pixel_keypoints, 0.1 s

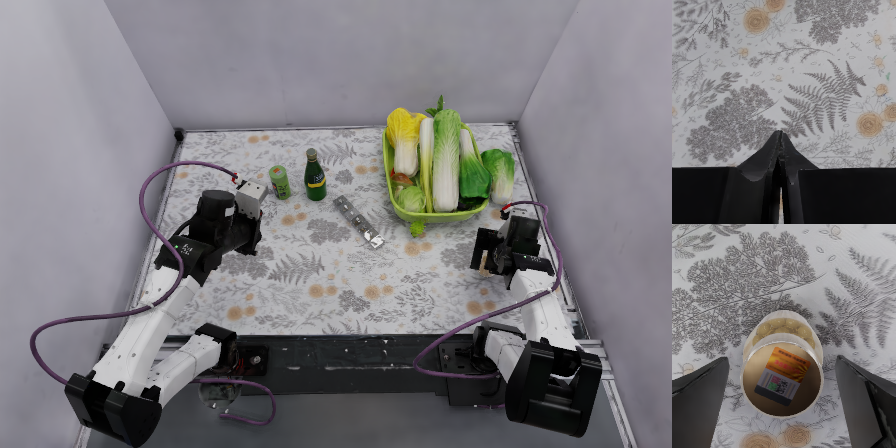R 397 97 965, 16 -10 98, 97 18 -14, 75. L -178 24 871, 33 -25 91, 91 34 -24, 0. Camera 943, -3 -52 -85

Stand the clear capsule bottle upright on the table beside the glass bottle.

R667571508634548508675560506 L392540500427518500419513500
